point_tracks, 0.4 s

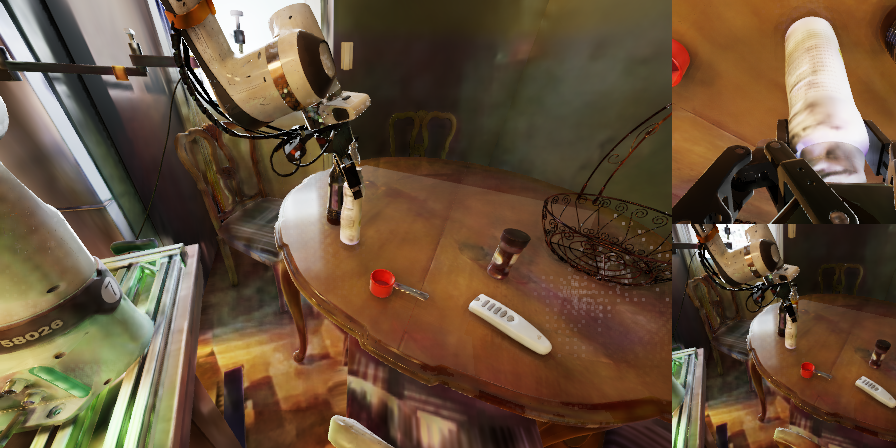R 44 -83 580, 34 74 57, -18 -55 82, 55. Camera 412, 1 -84 -55
0: (337.4, 143.2, 0.511)
1: (358.2, 196.7, 0.550)
2: (350.7, 183.3, 0.611)

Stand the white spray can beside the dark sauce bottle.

0: (339.1, 144.9, 0.523)
1: (358.1, 193.0, 0.577)
2: (354.5, 187.1, 0.605)
